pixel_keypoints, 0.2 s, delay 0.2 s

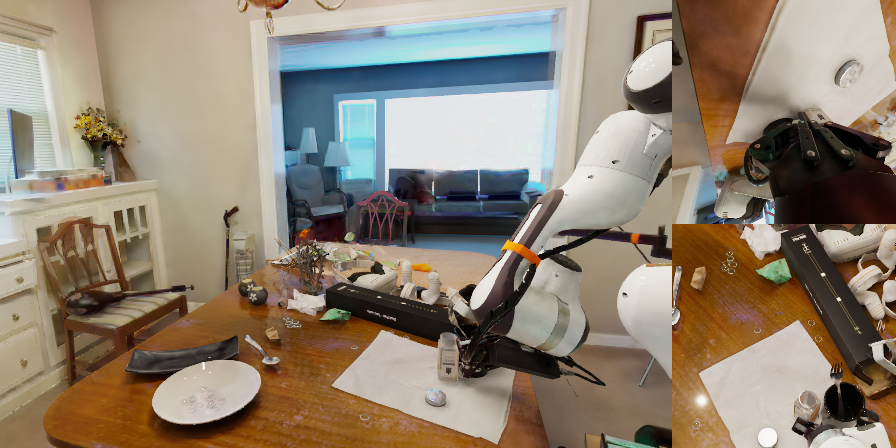R 295 330 877, -30 78 54, -95 -27 -14, 2. Camera 535, -1 -98 -20

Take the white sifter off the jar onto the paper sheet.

R661658465639717461632714462
